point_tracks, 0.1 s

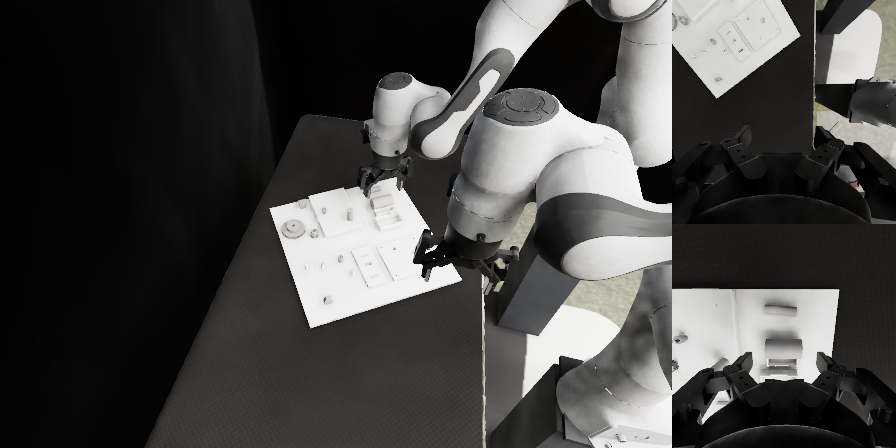R 126 -89 1172, 0 66 75, 94 -25 22, 85. L 192 92 696, 1 65 76, 97 19 -17, 85. Camera 890, 0 -66 -75
0: (386.9, 156.4, 1.082)
1: (364.9, 195.6, 1.161)
2: (400.7, 186.3, 1.184)
10: (474.1, 234.0, 0.604)
11: (490.2, 288.7, 0.687)
12: (423.4, 274.5, 0.705)

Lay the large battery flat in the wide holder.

0: (387.2, 157.2, 1.084)
1: (366.5, 195.9, 1.164)
2: (399.7, 187.5, 1.185)
